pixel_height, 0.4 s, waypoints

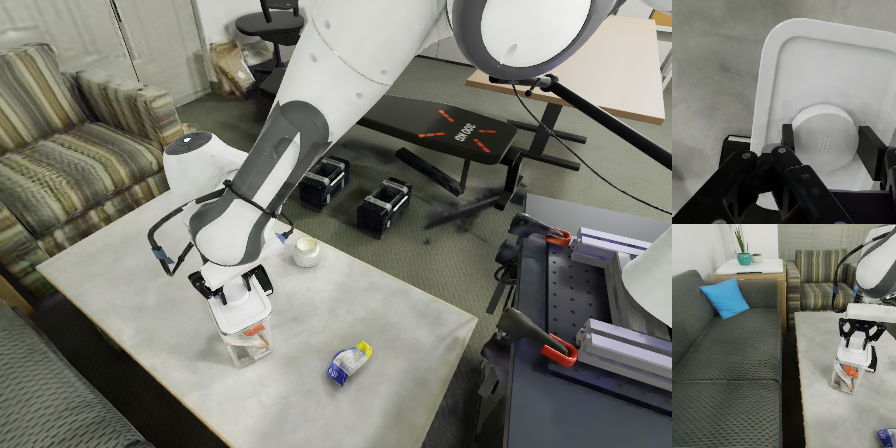R -206 594 458, 2 100 0, -78 1 -63, 51. Camera 777, 0 66 75, 100 0 0

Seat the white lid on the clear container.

R233295172500500502460
